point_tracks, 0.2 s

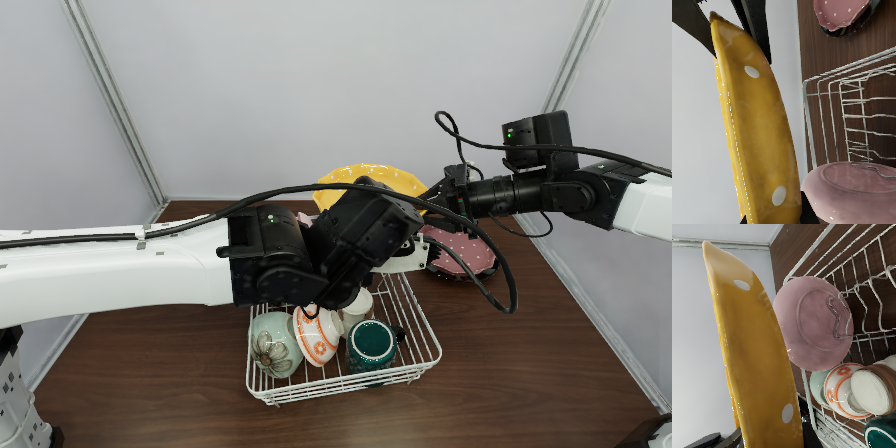R 131 -24 505, -85 13 51, 40 79 46, 18. L 40 7 468, 24 -26 94, -8 96 28, 16. Camera 582, 0 -77 -63
0: (495.8, 197.2, 0.444)
1: (411.6, 200.4, 0.496)
2: (417.9, 218.9, 0.513)
10: (345.7, 256.1, 0.356)
11: (360.4, 239.7, 0.474)
12: (363.0, 217.1, 0.463)

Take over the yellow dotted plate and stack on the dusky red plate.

0: (496.3, 196.7, 0.442)
1: (413.3, 204.4, 0.498)
2: (416.6, 214.3, 0.507)
10: (345.5, 256.0, 0.356)
11: (361.0, 234.8, 0.471)
12: (362.5, 222.4, 0.466)
